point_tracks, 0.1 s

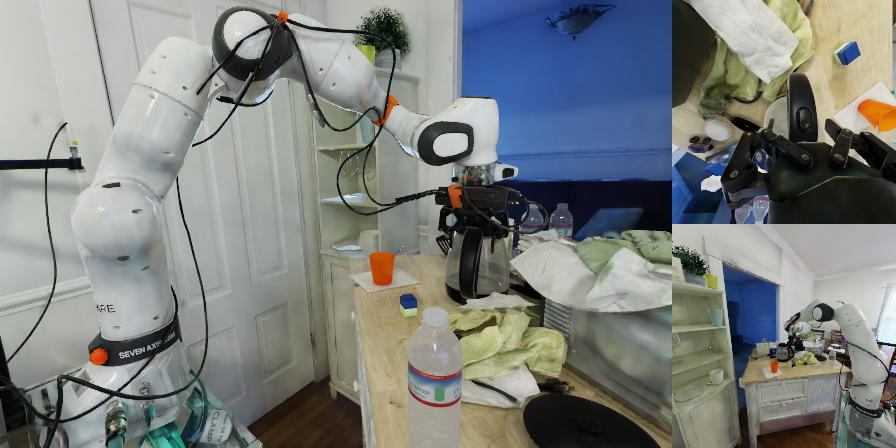R 326 62 785, 13 92 37, -85 -9 53, 88. Camera 385, -5 -98 -21
0: (473.1, 202.6, 0.741)
1: (496.5, 253.0, 0.756)
2: (448.8, 247.0, 0.813)

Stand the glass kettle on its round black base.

0: (473.9, 202.7, 0.743)
1: (498.6, 252.1, 0.759)
2: (450.8, 247.1, 0.816)
